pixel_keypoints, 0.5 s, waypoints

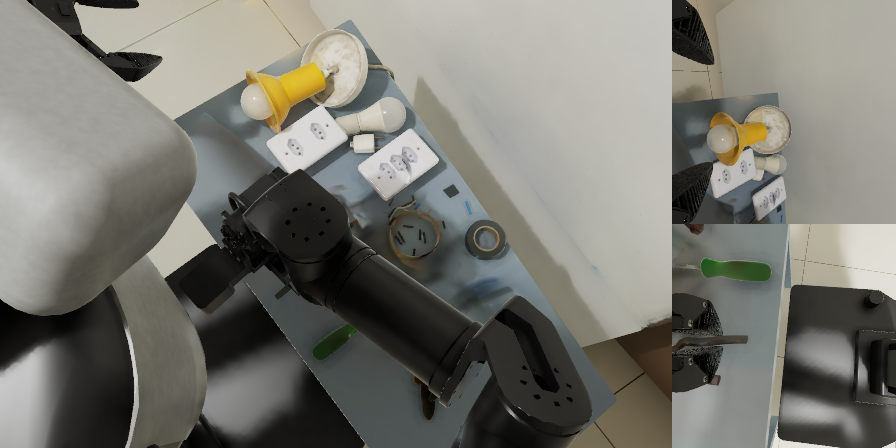R -65 85 919, 5 40 91, -69 -65 32, 9. L -250 -264 846, 73 -14 67, 42 87 -28, 92. Camera 971, 0 -30 -95

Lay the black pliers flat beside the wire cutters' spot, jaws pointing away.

R439541557453589552445576548
